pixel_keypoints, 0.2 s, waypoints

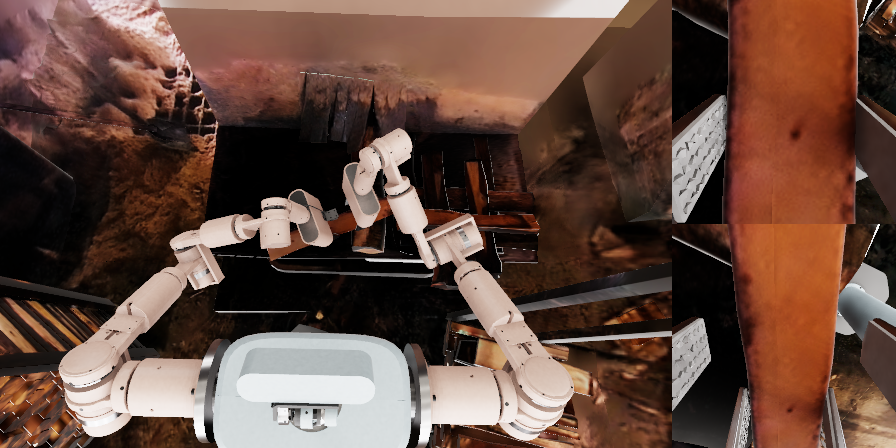R 55 -28 1074, -5 34 94, 35 89 -30, 81. L -15 8 1096, 38 16 91, 35 89 -30, 63. Camera 1238, 1 -32 -95

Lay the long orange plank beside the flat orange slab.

R522464509511464509525512508 L478494500498513505492495494
